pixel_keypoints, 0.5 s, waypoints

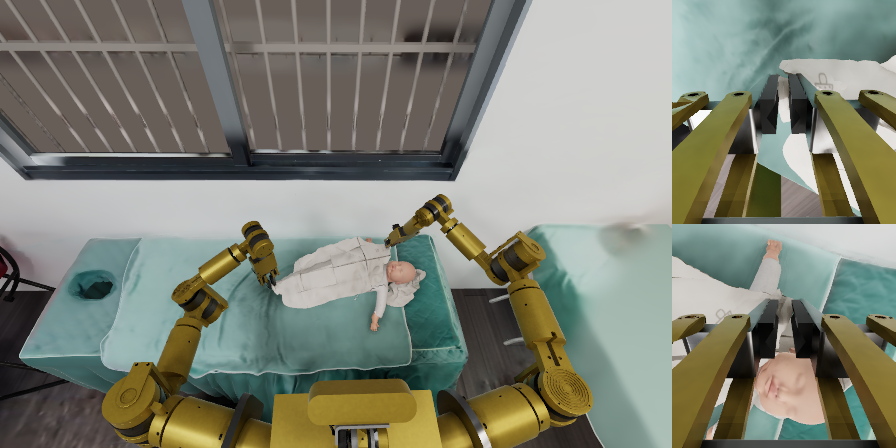R 234 89 1334, -13 30 95, 95 -24 20, 12. L -266 248 1264, 0 61 79, 78 -49 38, 8. Camera 1286, 1 -62 -78

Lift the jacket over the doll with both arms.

R561522515551533514555531512 L433571523440591519436594523
